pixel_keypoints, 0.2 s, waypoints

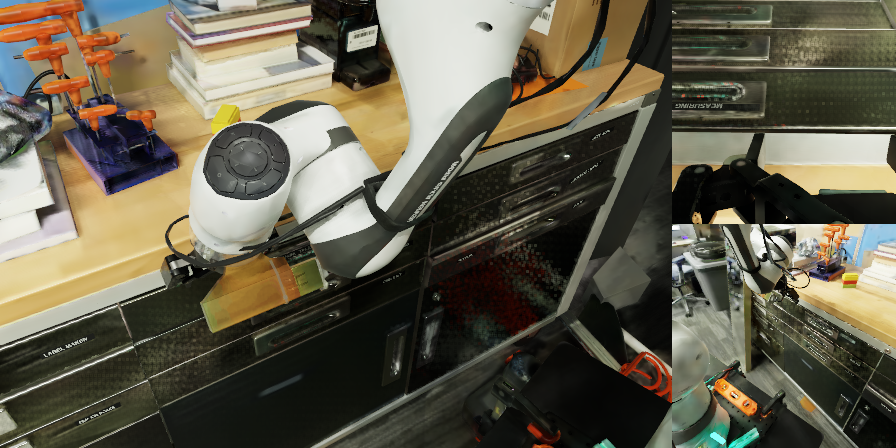R -165 63 741, -27 34 90, -87 32 -38, 85. Camera 842, 0 -77 -64

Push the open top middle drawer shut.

done
